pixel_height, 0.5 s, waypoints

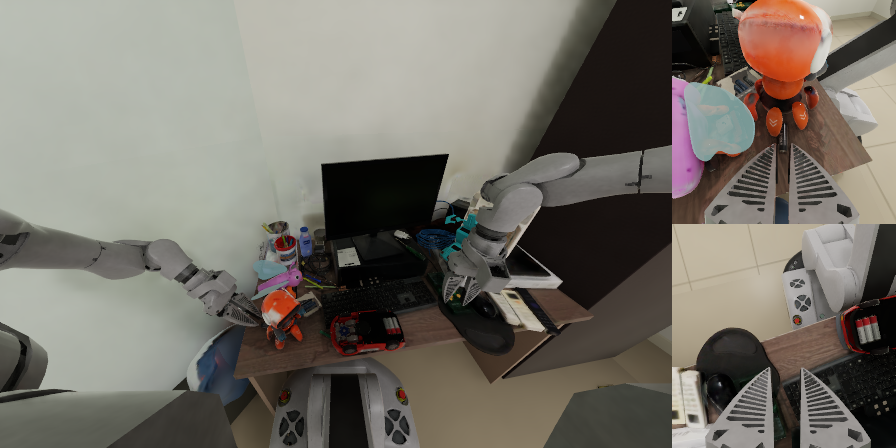R 352 497 350, 0 100 0, -98 0 19, 39. L -271 606 351, 63 77 -10, -16 0 -99, 16. Base. Camera 645, 0 55 84, 100 1 0

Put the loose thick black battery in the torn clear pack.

R455299148500500500501 L262323020500500500499 B500500500
